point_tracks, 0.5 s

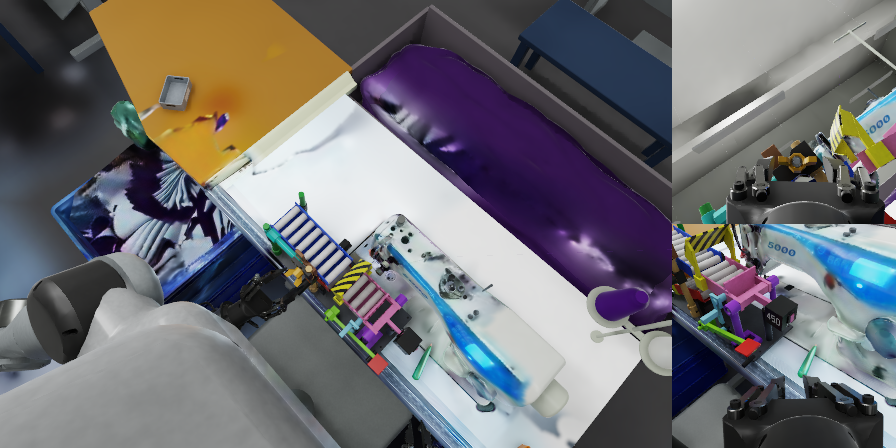R 160 400 879, 5 -47 88, 100 6 -3, 23. L -96 120 950, 80 -53 -29, 60 72 35, 57. Camera 1086, 0 -34 -94
0: (423.4, 484.3, 0.773)
1: (405.4, 423.8, 0.879)
2: (426.8, 425.4, 0.878)
10: (250.3, 306.1, 0.985)
11: (302.9, 291.6, 0.964)
12: (280.1, 267.5, 0.937)

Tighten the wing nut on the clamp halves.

0: (423.5, 484.4, 0.773)
1: (405.2, 423.9, 0.879)
2: (427.1, 425.5, 0.878)
10: (250.3, 306.1, 0.985)
11: (294.7, 282.8, 0.954)
12: (288.6, 276.5, 0.947)
